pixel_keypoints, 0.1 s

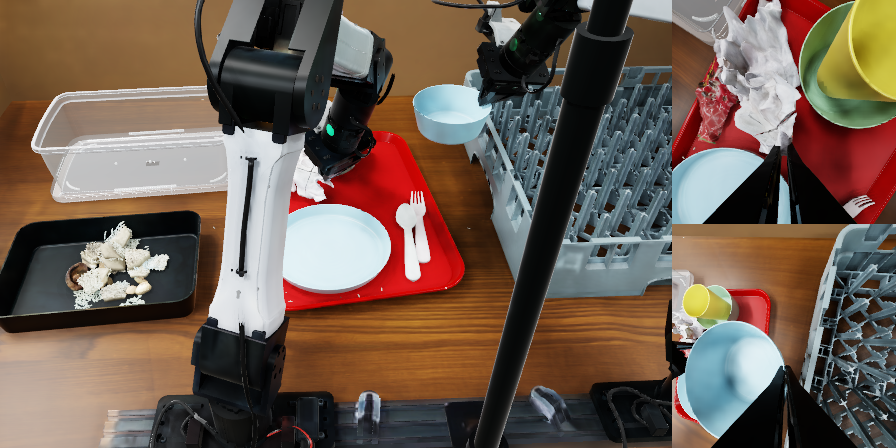R 233 -196 902, -28 39 88, 95 -2 32, 4. L -15 -83 935, -24 49 84, 77 -43 47, 9. Camera 626, 0 -75 -67

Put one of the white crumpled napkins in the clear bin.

R692238500642313501653314499 L515301455500378457490385459
